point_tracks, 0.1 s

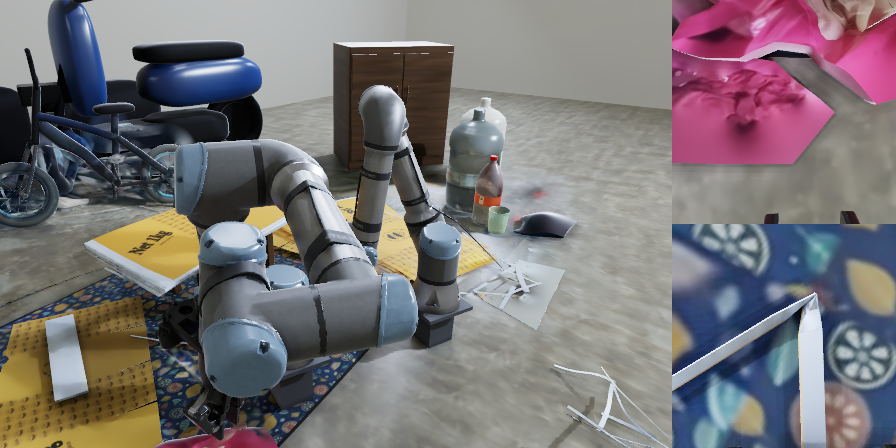R -25 276 1594, -1 91 41, -9 40 -91, 62. L -162 289 691, -14 86 49, 53 -35 77, 30. Camera 922, 0 -91 -41
0: (328.5, 275.3, 1.545)
1: (329.8, 299.7, 1.631)
2: (327.3, 313.4, 1.557)
10: (227.6, 363.8, 0.632)
11: (236.7, 411.6, 0.710)
12: (212.4, 434.7, 0.672)

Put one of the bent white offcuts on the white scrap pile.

0: (328.4, 277.9, 1.548)
1: (329.3, 305.3, 1.616)
2: (328.0, 312.4, 1.578)
10: (227.6, 363.8, 0.632)
11: (236.8, 411.5, 0.711)
12: (212.2, 434.8, 0.672)
